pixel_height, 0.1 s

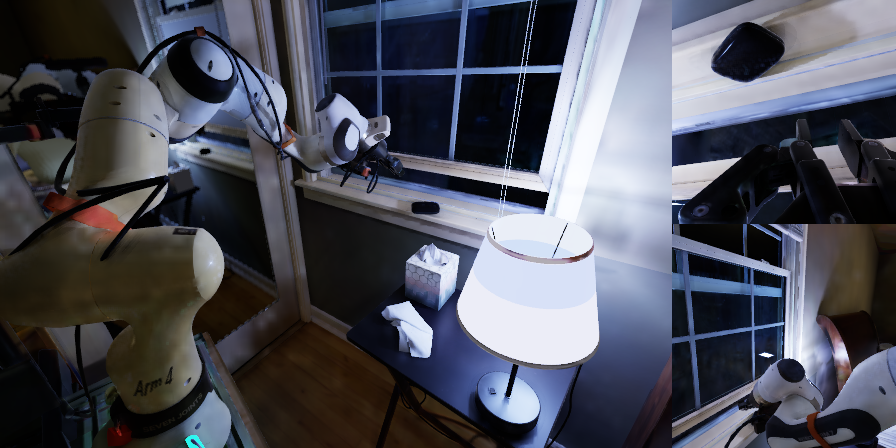R 174 358 1021, 61 70 36, -47 -4 88, 28. Camera 686, -3 46 89, 100 7 0

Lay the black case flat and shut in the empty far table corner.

R400179307496525514516
